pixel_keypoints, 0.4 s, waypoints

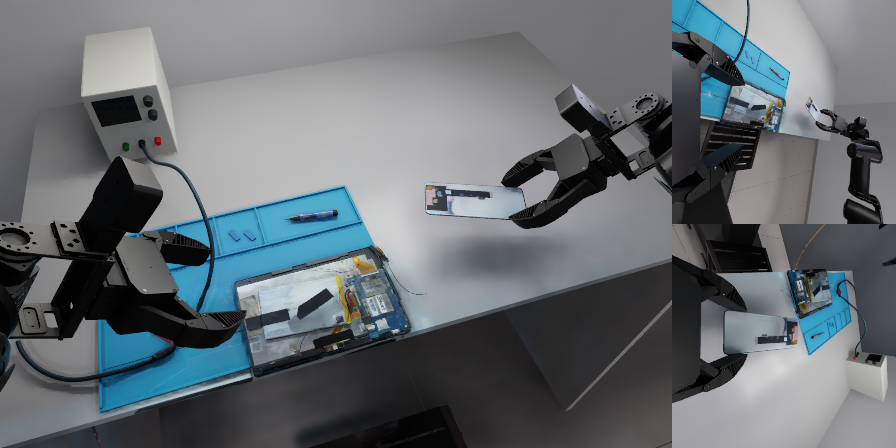R 281 -33 802, -67 44 60, 8 -75 65, 75. L -120 73 568, 64 13 76, 53 64 -55, 94. Camera 659, 0 -65 -76

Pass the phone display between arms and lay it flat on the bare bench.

R759433560692503572690453556 L299590501420654498378545503
